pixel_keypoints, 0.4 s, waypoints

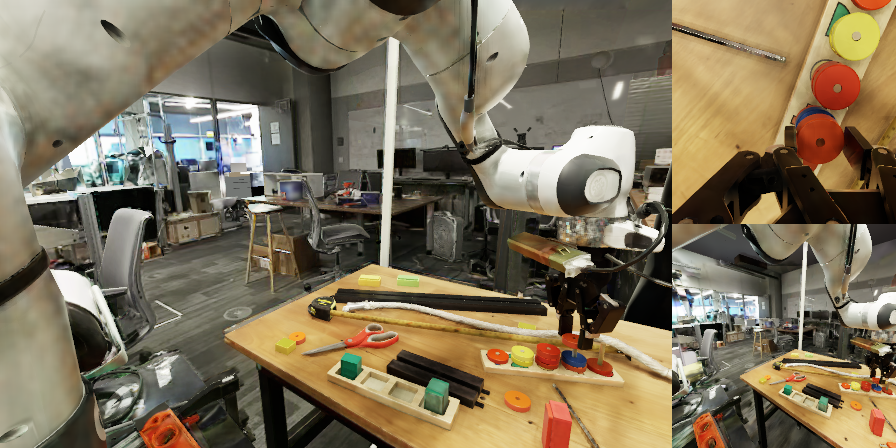R 410 193 571, 1 98 20, -9 -20 98, 35. Camera 395, -3 -98 -21

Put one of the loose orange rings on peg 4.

R747570500743674534734664474
